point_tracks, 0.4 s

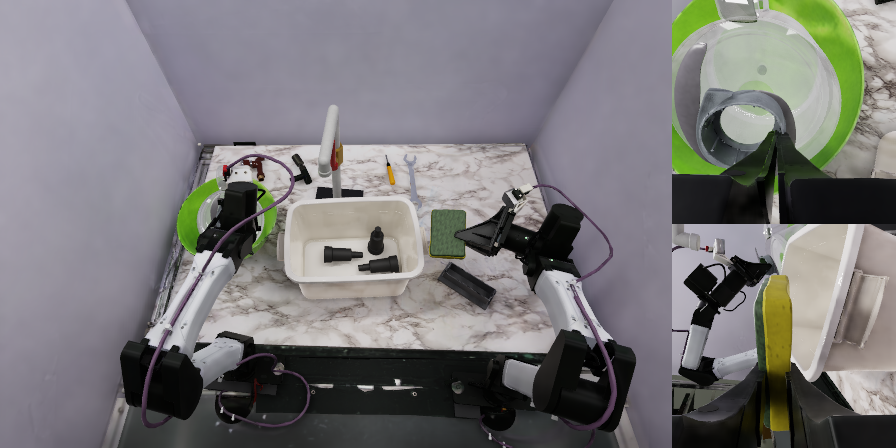R 280 22 829, -86 -37 35, 23 32 92, 13. L -236 -18 921, -26 -39 88, 96 -13 23, 4. Camera 974, -3 -53 -85
0: (516.5, 255.3, 0.787)
1: (461.9, 231.6, 0.814)
2: (460.7, 236.0, 0.844)
10: (242.9, 237.0, 0.815)
11: (245.8, 216.1, 0.923)
12: (236.0, 217.3, 0.918)

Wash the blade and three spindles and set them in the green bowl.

0: (516.5, 255.3, 0.787)
1: (461.6, 232.5, 0.820)
2: (460.9, 235.2, 0.839)
10: (242.4, 236.1, 0.815)
11: (244.4, 214.4, 0.922)
12: (236.2, 215.5, 0.917)
